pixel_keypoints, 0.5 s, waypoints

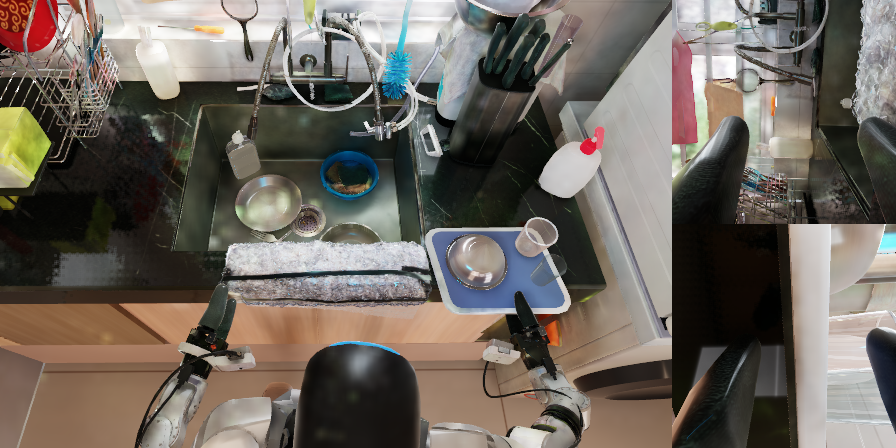R 359 162 866, -21 -85 49, 1 -50 -87, 48. L -194 131 759, 31 -83 47, -1 49 87, 51. Camera 836, 2 -49 -87

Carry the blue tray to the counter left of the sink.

R699705502668625499680610505 L360708500396619497387600503
